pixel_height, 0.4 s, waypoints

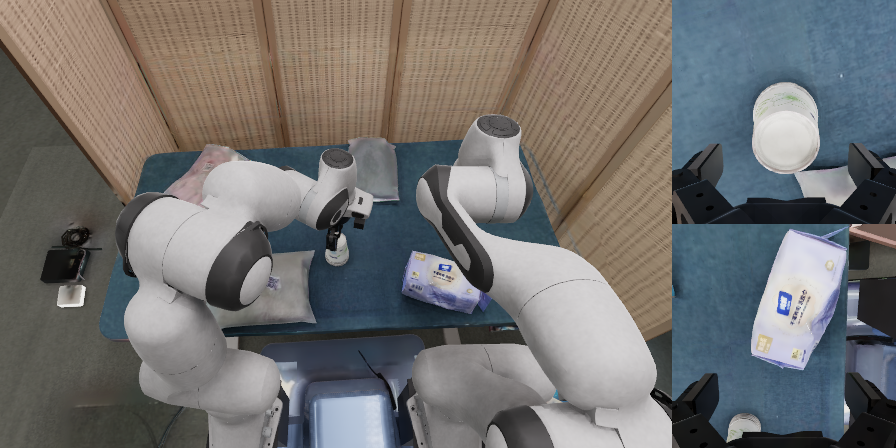R 259 806 502, -1 100 2, 0 2 -100, 85. L -6 992 594, -1 100 1, -24 1 -97, 85. Camera 1121, -1 84 54, 100 1 0

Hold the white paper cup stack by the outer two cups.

L337241093499542498500
